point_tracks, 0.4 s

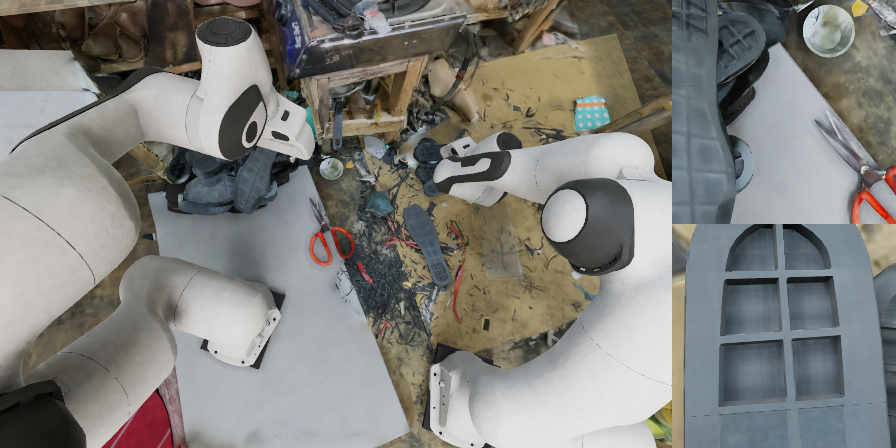R 390 -153 967, -9 14 99, -44 -89 8, 63. L -143 -162 637, 0 30 95, 95 30 -10, 78. Camera 922, 0 -32 -95
0: (472.1, 166.5, 0.848)
1: (458.1, 189.3, 0.963)
2: (446.3, 167.5, 0.970)
10: (257.5, 114.9, 0.522)
11: (292.2, 157.2, 0.632)
12: (251.2, 144.9, 0.641)

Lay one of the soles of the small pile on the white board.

0: (478.9, 160.9, 0.770)
1: (462.2, 185.5, 0.885)
2: (450.4, 164.0, 0.891)
